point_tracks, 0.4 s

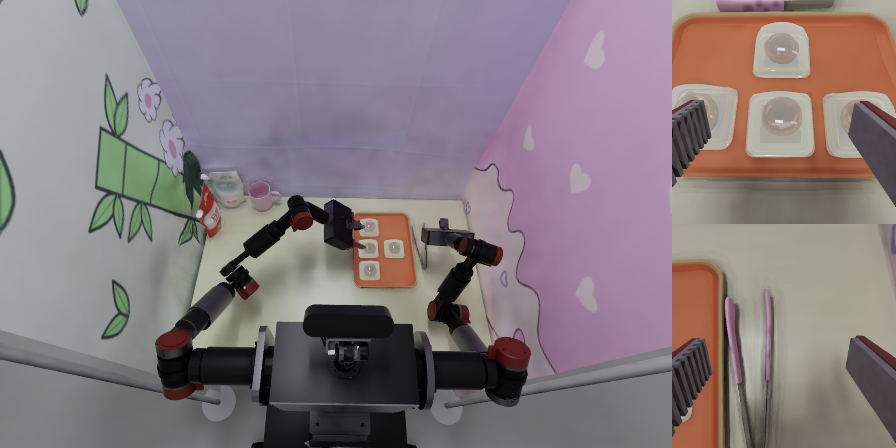R 346 29 1254, 1 -10 99, 100 5 -1, 70. L 86 43 1250, 69 35 64, 1 87 -49, 69. Camera 1220, 2 -49 -87
0: (447.2, 237.5, 1.135)
1: (423.9, 231.9, 1.254)
2: (450.3, 233.3, 1.254)
10: (337.1, 224.4, 1.174)
11: (361.8, 248.5, 1.229)
12: (360.7, 225.1, 1.272)

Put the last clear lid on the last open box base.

0: (445.7, 237.2, 1.135)
1: (422.5, 231.9, 1.255)
2: (448.8, 233.1, 1.254)
10: (316.2, 222.6, 1.165)
11: (342.0, 247.1, 1.219)
12: (341.6, 223.6, 1.263)
